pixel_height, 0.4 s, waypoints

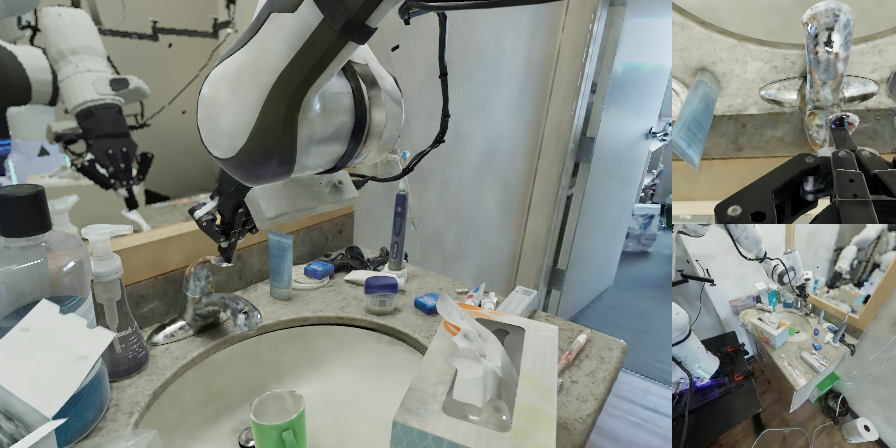R -137 237 558, -33 88 33, -71 0 -71, 0. Camera 386, 1 33 94, 100 -4 0

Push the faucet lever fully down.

R231263134501498501501
